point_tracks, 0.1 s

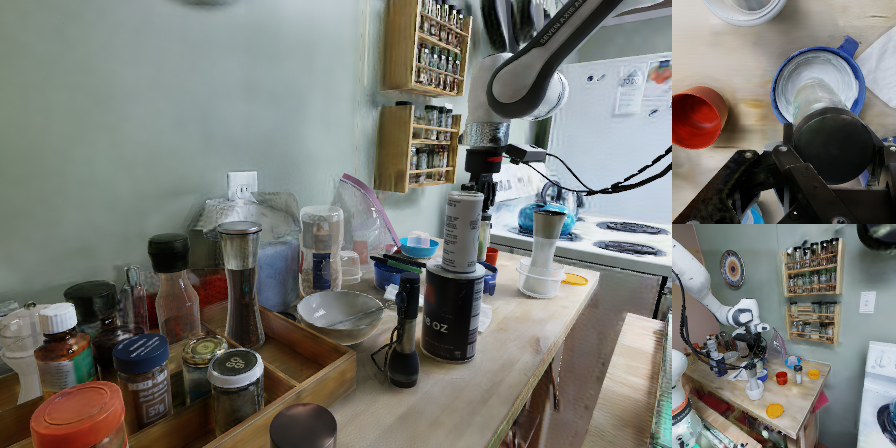R 315 0 794, -3 98 21, -69 14 -71, 50. Camera 313, 2 -98 -22
0: (482.8, 170.0, 0.769)
1: (483.0, 222.0, 0.819)
2: (470.1, 226.3, 0.770)

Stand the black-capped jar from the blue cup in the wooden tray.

0: (482.4, 169.5, 0.768)
1: (480.9, 222.1, 0.811)
2: (472.0, 225.1, 0.777)
